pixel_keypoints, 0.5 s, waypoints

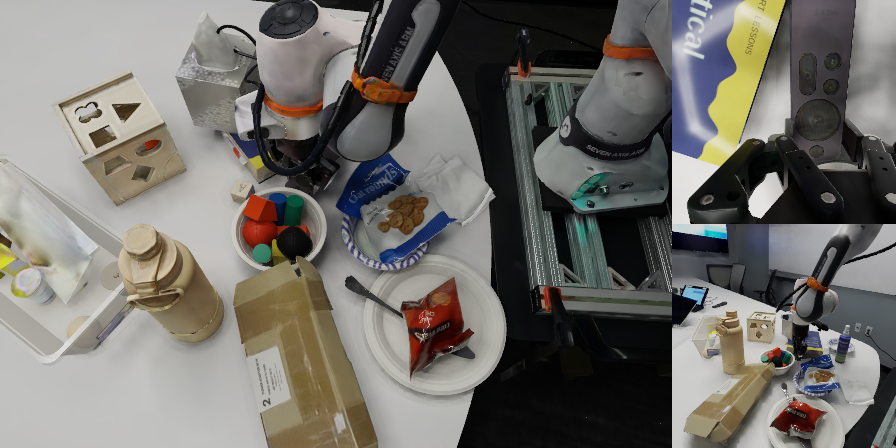R -58 -77 866, -1 46 89, 82 51 -26, 47. Camera 776, 1 -46 -89

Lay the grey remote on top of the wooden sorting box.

R453279325451360341467368356
